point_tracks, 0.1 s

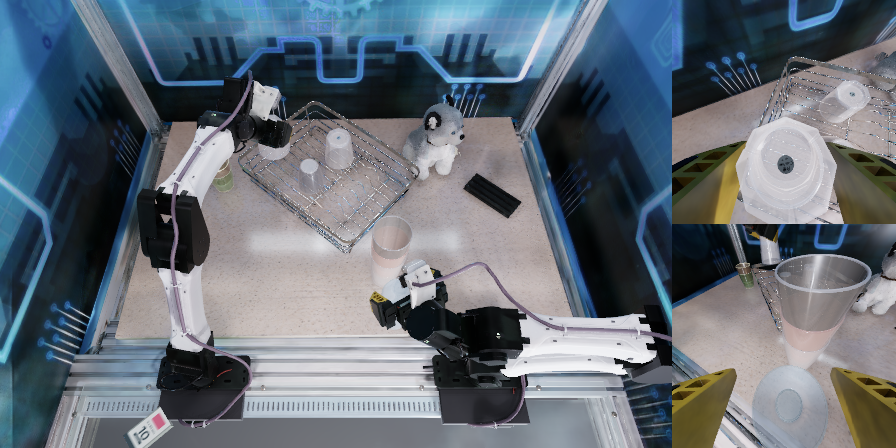R 127 128 836, -44 -42 79, 87 -41 27, 93. L -164 -240 1022, 28 -20 94, 92 33 -20, 72. Camera 961, -1 -51 -86
0: (434.4, 321.5, 0.740)
1: (374.4, 298.6, 0.821)
2: (419.9, 274.0, 0.851)
10: (248.0, 128.1, 0.910)
11: (287.3, 134.2, 1.013)
12: (254.9, 123.8, 1.031)

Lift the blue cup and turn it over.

0: (435.5, 322.1, 0.742)
1: (376.1, 300.0, 0.825)
2: (421.6, 275.0, 0.854)
10: (248.1, 128.2, 0.908)
11: (284.6, 133.5, 1.013)
12: (258.8, 125.0, 1.028)
